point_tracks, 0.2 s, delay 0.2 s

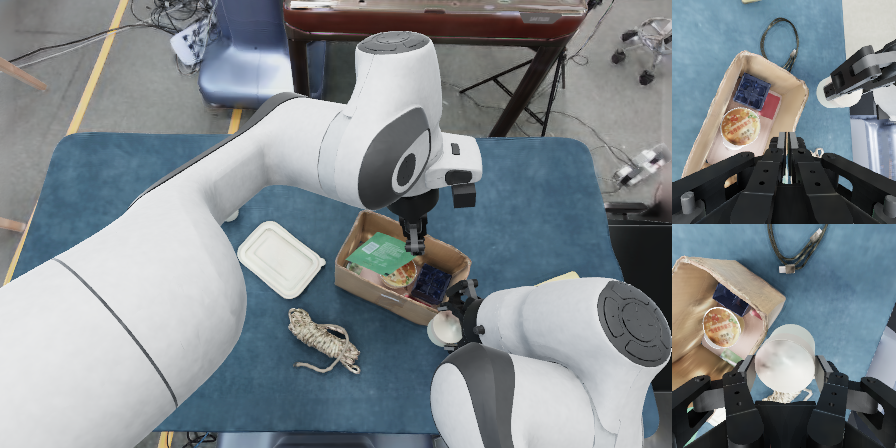R 187 169 627, -19 27 95, 11 96 -25, 51. L 129 33 612, 23 64 74, -10 77 -63, 2. Camera 870, 1 -39 -92
0: (492.0, 326.4, 0.514)
1: (446.3, 305.4, 0.636)
2: (454.2, 350.4, 0.618)
10: (410.7, 192.1, 0.523)
11: (417.1, 250.2, 0.605)
12: (416.6, 239.1, 0.619)

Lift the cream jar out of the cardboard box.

0: (495.3, 336.7, 0.510)
1: (453.1, 323.7, 0.629)
2: (455.9, 343.6, 0.621)
10: (427.6, 199.5, 0.518)
11: (426.7, 253.0, 0.607)
12: (426.3, 242.4, 0.618)
